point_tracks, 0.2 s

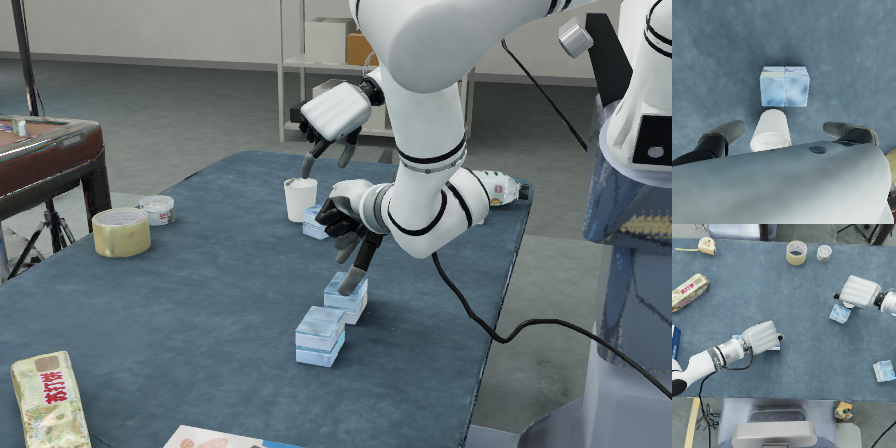R -20 -98 1226, -19 84 51, -69 26 -68, 77, tips -2 82 137, -10 147 144, -16 84 81, -32 81 71, -50 77 73. L 11 62 945, -13 90 41, -4 -42 90, 77, tips 13 82 132, 28 148 143, 29 87 84, 40 81 67, 53 86 53. Camera 474, 0 -93 -36
0: (337.7, 102.4, 1.164)
1: (343.8, 161.3, 1.259)
2: (304.4, 173.1, 1.193)
3: (-0.002, 0.082, 0.137)
4: (-0.010, 0.147, 0.144)
5: (-0.016, 0.084, 0.081)
6: (-0.032, 0.081, 0.071)
7: (-0.050, 0.077, 0.073)
10: (357.4, 187.4, 0.895)
11: (342.2, 253.9, 0.989)
12: (346.2, 289.3, 0.901)
13: (0.013, 0.082, 0.132)
14: (0.028, 0.148, 0.143)
15: (0.029, 0.087, 0.084)
16: (0.040, 0.081, 0.067)
17: (0.053, 0.086, 0.053)

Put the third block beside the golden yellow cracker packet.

0: (337.7, 102.4, 1.164)
1: (345.1, 160.9, 1.261)
2: (302.9, 173.5, 1.190)
3: (-0.002, 0.083, 0.137)
4: (-0.010, 0.146, 0.144)
10: (365.8, 185.5, 0.908)
11: (351.0, 250.8, 1.005)
12: (338.6, 284.4, 0.910)
